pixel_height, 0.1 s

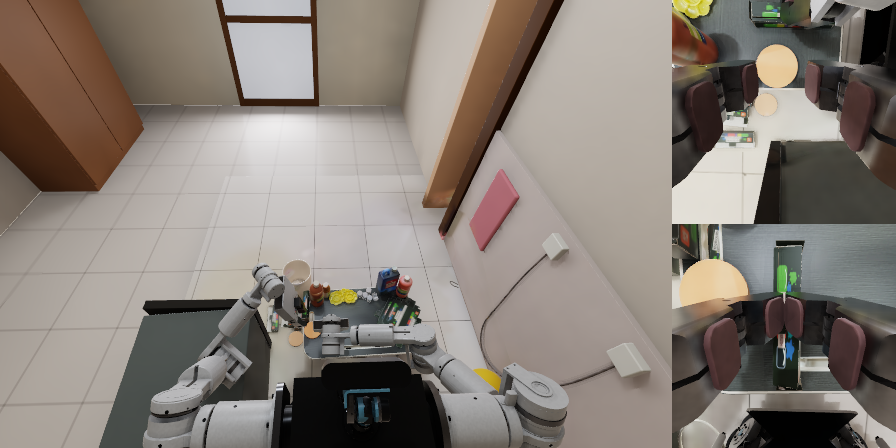R -1 1486 571, 0 96 29, 100 -1 3, 17. L -133 1352 573, 28 96 2, 6 1 -100, 57. Camera 1549, 1 76 65, 100 -2 0

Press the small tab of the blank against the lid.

R331329062500500500502 L303319196499500500499
